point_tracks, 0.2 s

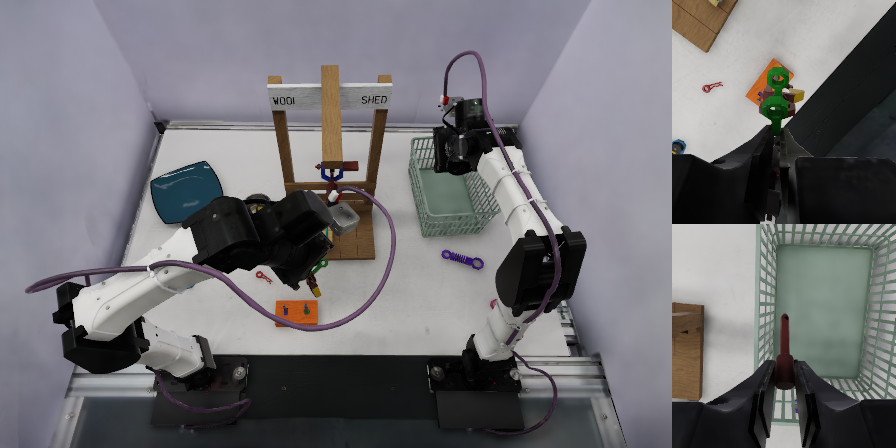R 253 -140 953, -9 -14 99, 99 -11 8, 14. L -56 84 717, 38 17 91, 63 67 -39, 5. Camera 956, 1 -51 -86
0: (462.0, 164.8, 0.835)
1: (434.8, 166.0, 0.952)
2: (448.7, 164.6, 0.955)
10: (269.5, 266.2, 0.608)
11: (309.2, 275.9, 0.712)
12: (300.7, 265.8, 0.722)

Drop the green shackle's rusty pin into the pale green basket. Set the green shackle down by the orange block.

0: (473.4, 167.4, 0.831)
1: (449.3, 167.7, 0.949)
2: (457.6, 167.2, 0.950)
10: (269.5, 266.2, 0.608)
11: (308.3, 274.8, 0.713)
12: (301.6, 266.9, 0.721)
